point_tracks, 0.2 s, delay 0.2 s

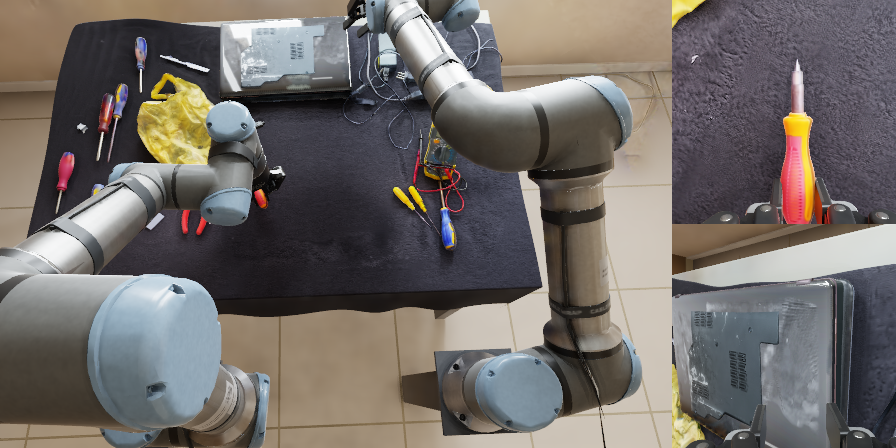R 44 -486 1075, -65 24 72, 76 14 63, 45. L -173 -59 996, 0 35 94, 91 -40 14, 24. Camera 953, 0 -35 -94
0: (389.3, -1.5, 0.988)
1: (343.9, 22.7, 1.054)
2: (363.2, 34.0, 1.096)
10: (251.1, 174.4, 0.883)
11: (269.9, 194.4, 0.999)
12: (252.0, 201.9, 0.993)

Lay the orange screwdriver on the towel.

0: (389.2, -1.5, 0.988)
1: (343.9, 22.8, 1.055)
2: (363.2, 34.1, 1.096)
10: (248.7, 168.2, 0.859)
11: (263.2, 191.3, 0.973)
12: (254.9, 194.8, 0.970)
